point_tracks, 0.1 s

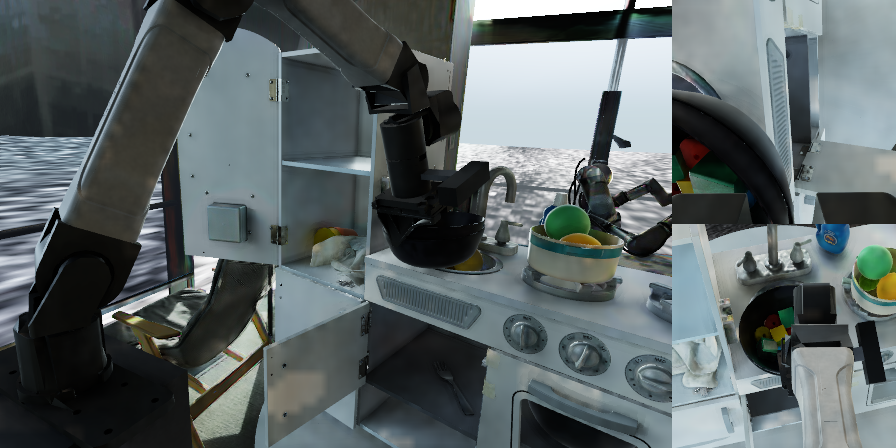R 99 23 638, 22 88 42, -67 45 -59, 8. Camera 683, 4 -97 -24
0: (383.9, 169.4, 0.588)
1: (401.4, 234.4, 0.647)
2: (391.7, 242.4, 0.630)

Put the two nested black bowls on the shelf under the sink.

0: (385.4, 155.1, 0.580)
1: (404.3, 221.6, 0.638)
2: (397.3, 227.7, 0.627)
